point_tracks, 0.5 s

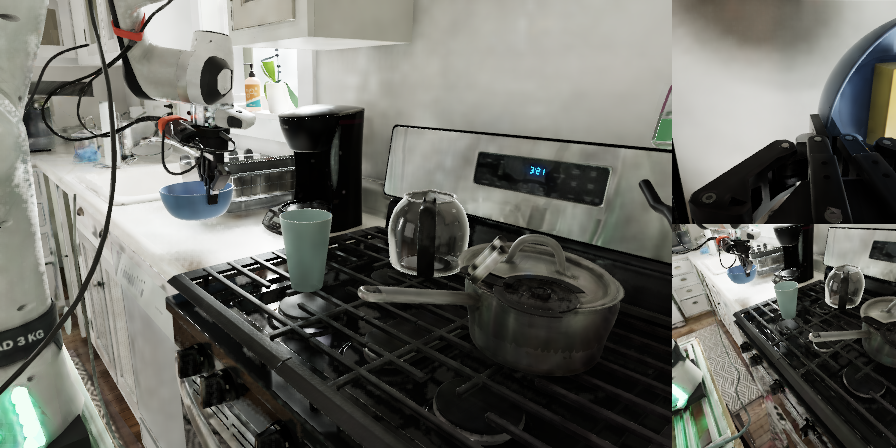R -278 -58 1082, -11 91 41, -61 -38 69, 5. Camera 379, 0 -96 -28
0: (212.0, 145.9, 1.034)
1: (214.0, 200.1, 1.074)
2: (209.2, 196.2, 1.091)

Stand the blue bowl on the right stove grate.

0: (219.9, 115.6, 0.929)
1: (222.8, 176.3, 0.972)
2: (221.3, 173.0, 0.989)
